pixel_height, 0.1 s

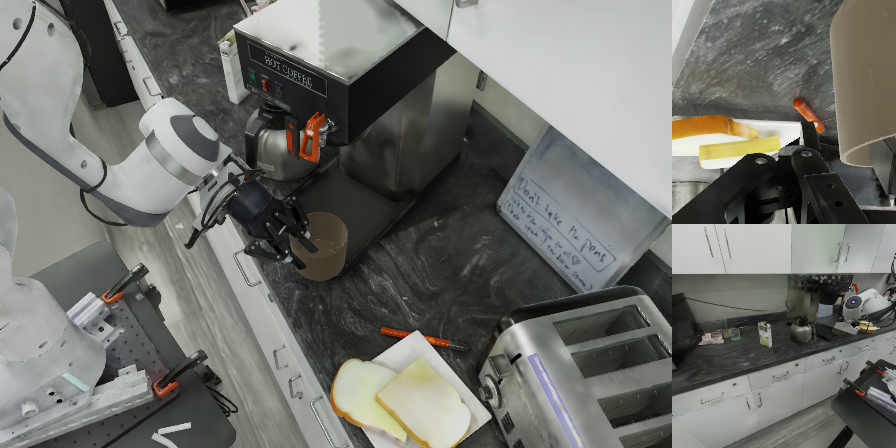R -54 731 539, 68 63 -36, 54 -10 84, 34. Camera 830, 0 77 64, 100 0 0

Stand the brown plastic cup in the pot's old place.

R306257095500500500501
